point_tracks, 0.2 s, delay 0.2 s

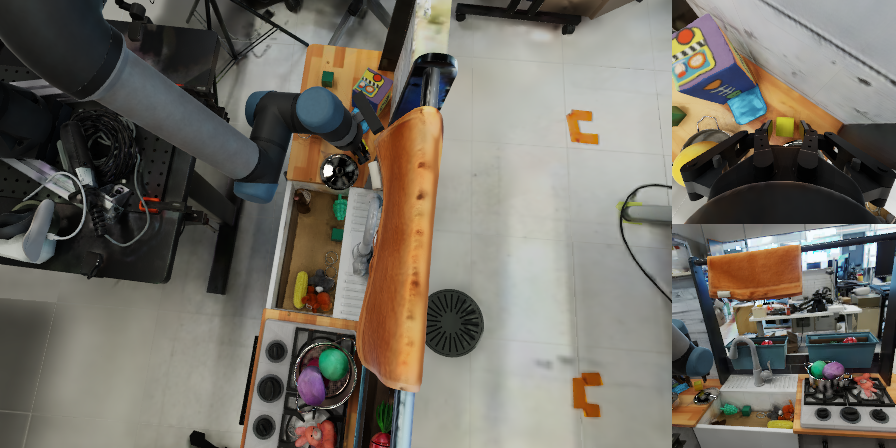R 59 -195 944, 32 4 95, 46 87 -19, 43. Camera 922, 0 -21 -98
0: (345.5, 133.2, 0.831)
1: (353.8, 135.5, 0.950)
2: (365.7, 156.5, 0.938)

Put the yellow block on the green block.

0: (344.8, 135.2, 0.843)
1: (356.7, 143.6, 0.959)
2: (361.1, 151.3, 0.954)
